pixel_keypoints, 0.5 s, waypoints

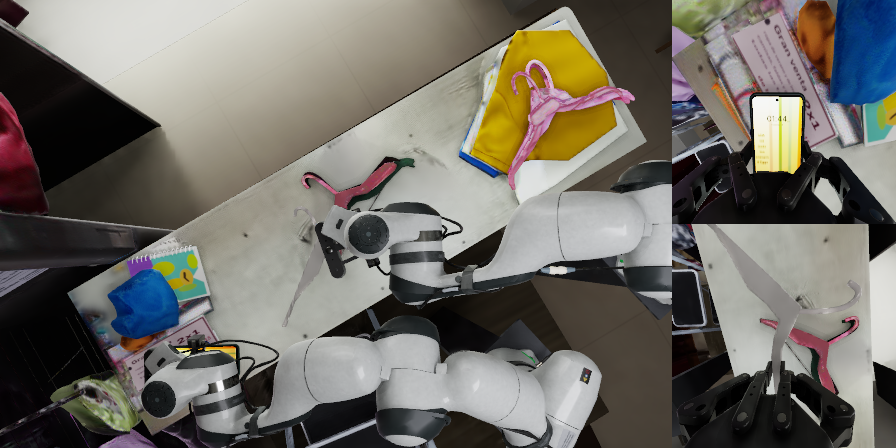R 62 33 1349, 1 5 100, -35 -94 5, 17. L -319 335 1427, 2 3 100, -4 -100 3, 81. Camera 1472, 0 -4 -100

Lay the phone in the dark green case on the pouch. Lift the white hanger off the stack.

R529520501528528501525515500 L353720505366685504367723505
